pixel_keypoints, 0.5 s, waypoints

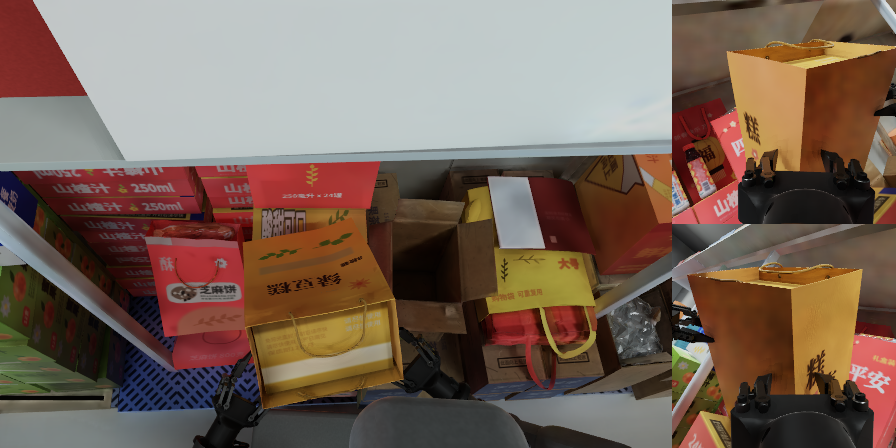R 81 210 1070, -78 -63 1, 62 -77 -16, 58. L -129 247 1047, 50 -85 16, 79 52 33, 59. Camera 1077, 2 -43 -90

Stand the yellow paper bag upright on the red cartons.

R590705487526669482550623489 L394763492447692484414662493
